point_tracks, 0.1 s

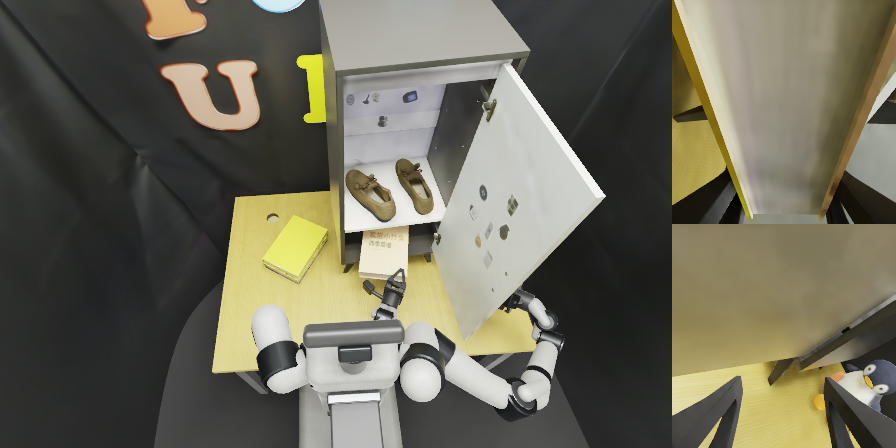R 490 199 1169, -77 -32 55, 30 -94 -14, 53. L 229 179 1278, 40 -75 52, -4 -58 -81, 44. Camera 1364, -3 -56 -83
0: (526.3, 301.7, 1.103)
1: (483.1, 295.7, 1.174)
2: (491.0, 275.0, 1.164)
10: (389.7, 304.0, 1.215)
11: (401.6, 270.3, 1.252)
12: (399.6, 278.7, 1.304)

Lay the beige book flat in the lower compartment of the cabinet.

0: (526.2, 301.7, 1.103)
1: (483.0, 295.9, 1.174)
2: (491.0, 274.9, 1.164)
10: (393.4, 301.2, 1.229)
11: (401.3, 270.1, 1.287)
12: (400.6, 272.7, 1.303)
